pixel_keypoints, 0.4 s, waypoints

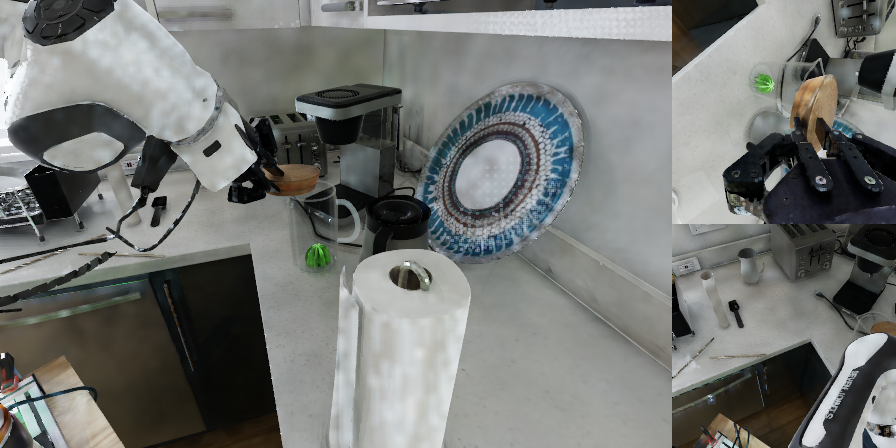R -103 -73 575, 28 26 92, 22 -96 20, 24. Camera 514, -2 -86 -51

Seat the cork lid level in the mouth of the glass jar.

R421353632449422605453405600
